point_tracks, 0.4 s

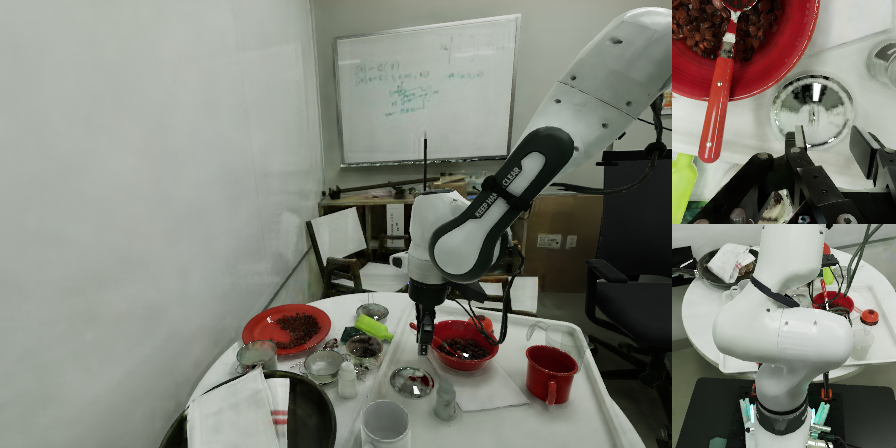R 188 265 713, -1 96 27, -18 27 -95, 36. Camera 563, -6 -96 -27
0: (426.7, 295.6, 0.680)
1: (420.9, 337.3, 0.739)
2: (422.6, 353.1, 0.686)

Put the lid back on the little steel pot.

0: (423.2, 308.7, 0.686)
1: (415.7, 348.2, 0.747)
2: (417.1, 364.9, 0.694)
